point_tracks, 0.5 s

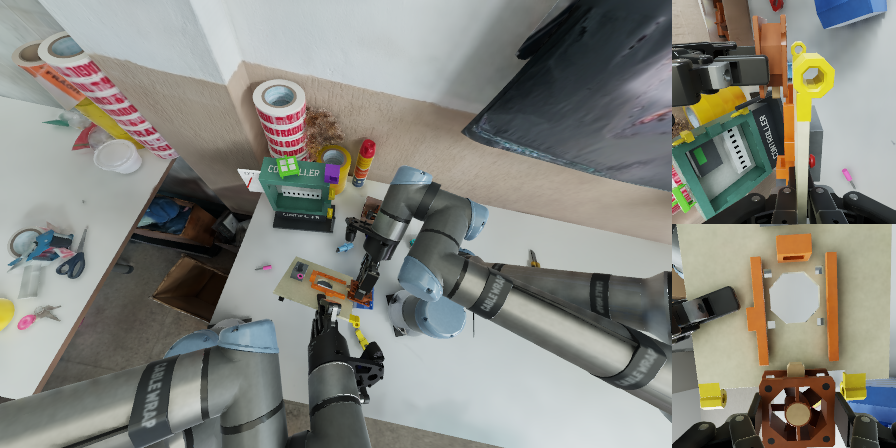R 61 171 530, -34 88 33, 16 -29 94, 60. L -36 184 482, -17 -40 90, -35 88 32, 8. Camera 762, 7 -38 -92
0: (377.3, 250.4, 0.490)
1: (358.2, 298.1, 0.492)
2: (359.7, 280.0, 0.568)
10: (327.8, 347.7, 0.374)
11: (319.4, 304.5, 0.487)
12: (323.1, 295.9, 0.478)

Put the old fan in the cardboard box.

0: (382.7, 246.5, 0.479)
1: (365.9, 290.6, 0.503)
2: (365.5, 280.9, 0.541)
10: (327.8, 347.8, 0.374)
11: (319.9, 303.3, 0.485)
12: (322.6, 297.1, 0.479)
